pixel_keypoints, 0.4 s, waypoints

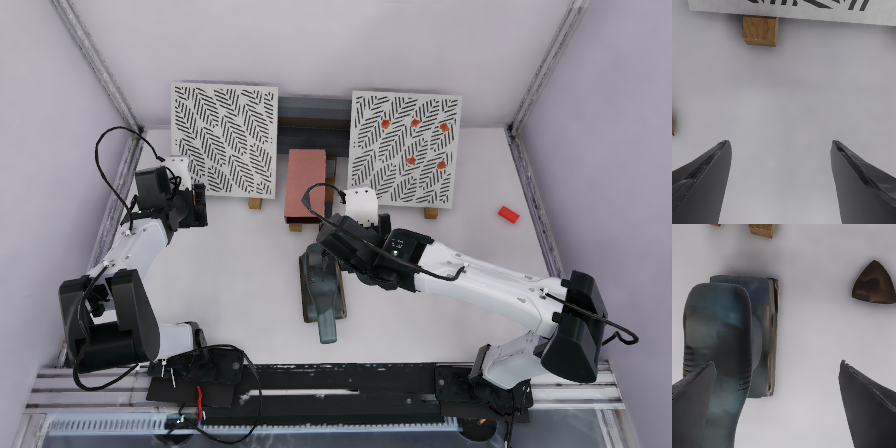R 32 51 827, -16 -27 95, 98 -14 12, 79. L -354 -27 978, -4 -27 96, 100 -1 4, 64. Camera 928, 0 -52 -86

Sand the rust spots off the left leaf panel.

R497588538469557539518550529 L330500564369474549334471555
